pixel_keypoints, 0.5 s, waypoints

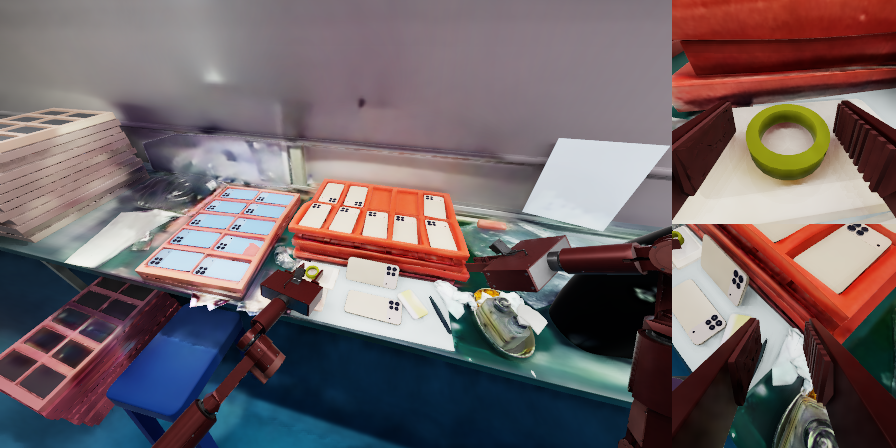R 351 102 574, -36 20 91, 84 -36 41, 27. L -83 156 769, 40 -35 85, 91 26 -32, 63. Base. Camera 646, 0 -77 -64

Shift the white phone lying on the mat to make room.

R692557501632567497645553503 L454595466488570468463556473 B500500500
